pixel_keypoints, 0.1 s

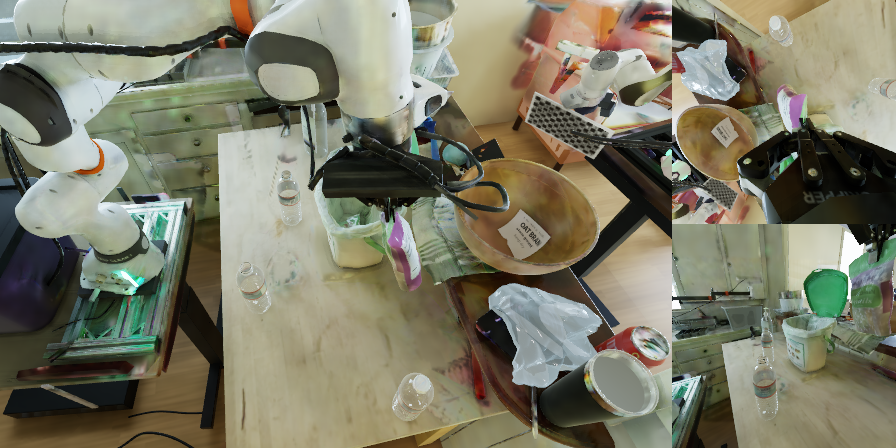R 87 -17 601, 19 61 77, -97 -1 25, 5. Camera 880, 0 -60 -80

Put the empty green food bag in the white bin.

R545398498559483497546483495
